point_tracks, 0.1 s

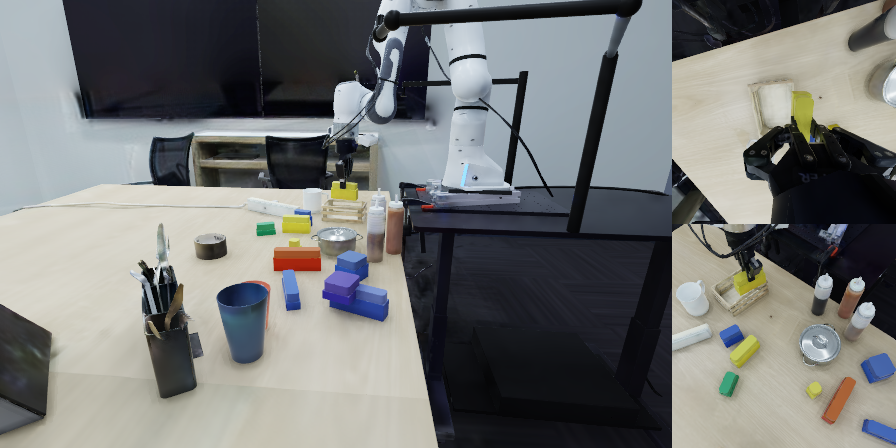R 31 -142 1338, -1 95 32, -33 30 -89, 26. Camera 430, 0 -95 -31
0: (345.2, 151.1, 1.300)
1: (346.4, 183.4, 1.359)
2: (342.4, 185.9, 1.317)

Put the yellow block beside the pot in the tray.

0: (341.9, 150.3, 1.362)
1: (342.2, 181.9, 1.409)
2: (341.0, 183.0, 1.390)
